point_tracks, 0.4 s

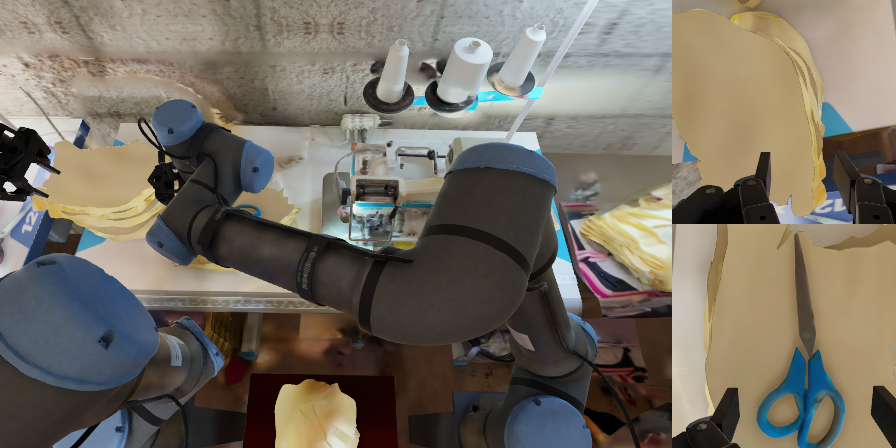R -251 -24 888, -1 45 89, -21 -87 44, 87. L -565 -82 768, 4 30 95, -26 93 -28, 45. Camera 866, 1 -45 -89
0: (210.0, 184.7, 0.781)
1: (226.7, 234.3, 0.865)
2: (222.5, 193.4, 0.911)
10: (-7.1, 153.1, 0.653)
11: (38.6, 197.0, 0.759)
12: (53.9, 167.0, 0.777)

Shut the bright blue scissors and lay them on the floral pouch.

0: (211.3, 192.5, 0.811)
1: (228.1, 239.7, 0.895)
2: (222.4, 199.9, 0.941)
10: (-7.1, 153.1, 0.653)
11: (38.5, 197.3, 0.759)
12: (54.1, 166.8, 0.777)
